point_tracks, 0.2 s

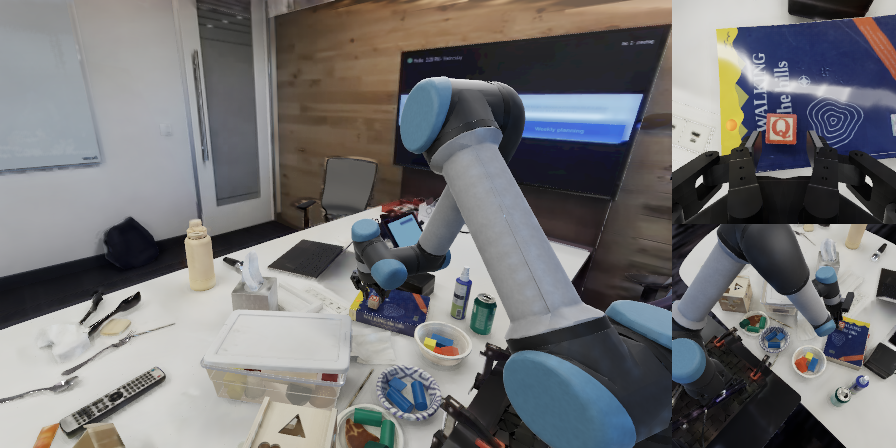R 121 231 1044, 15 75 64, 89 17 -41, 42. Camera 662, 3 -94 -34
0: (370.5, 271.6, 0.967)
1: (364.7, 293.7, 1.056)
2: (382.9, 298.8, 1.031)

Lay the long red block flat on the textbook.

0: (385.4, 266.7, 0.940)
1: (379.2, 297.0, 1.008)
2: (398.6, 300.8, 0.980)
